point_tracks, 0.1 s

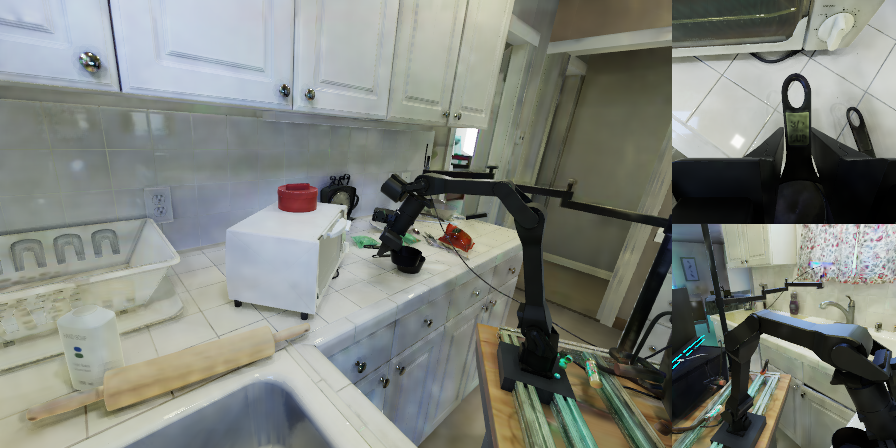R 136 82 913, -49 79 38, 28 -27 92, 19. Camera 446, 6 -95 -31
0: (403.6, 219.5, 0.868)
1: (380.0, 253.3, 0.895)
2: (381.8, 248.7, 0.931)

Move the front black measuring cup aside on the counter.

0: (404.5, 219.0, 0.873)
1: (381.1, 252.2, 0.903)
2: (382.7, 248.4, 0.934)
